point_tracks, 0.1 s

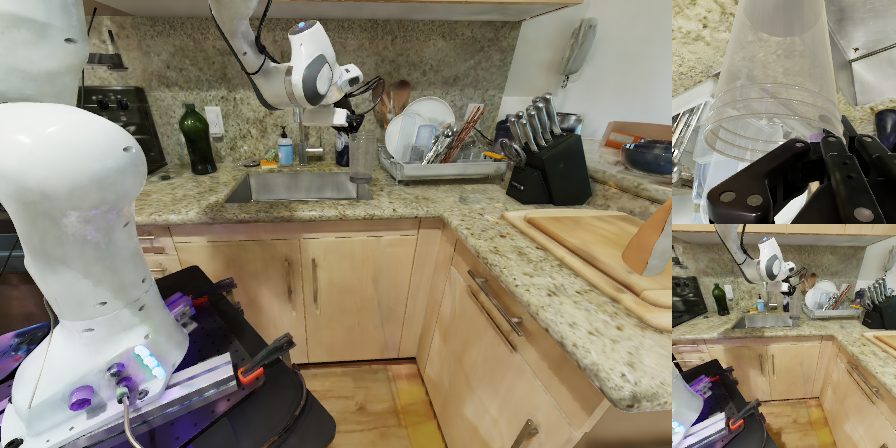R 53 -283 867, 37 43 82, -85 -20 48, 8. Camera 346, 0 -89 -46
0: (339.2, 107.6, 0.768)
1: (356.2, 136.9, 0.861)
2: (348.6, 136.6, 0.874)

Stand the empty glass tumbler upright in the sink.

0: (321.4, 106.3, 0.820)
1: (336.9, 133.0, 0.919)
2: (331.7, 132.9, 0.927)
